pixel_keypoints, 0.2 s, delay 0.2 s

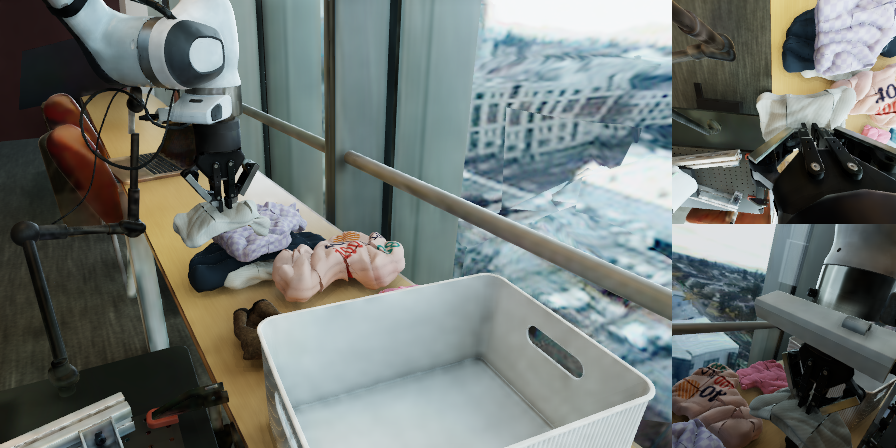R -196 -21 868, 0 92 39, 85 -20 48, 12. Camera 527, 0 -92 -39

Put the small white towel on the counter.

R382448541383543542393539535
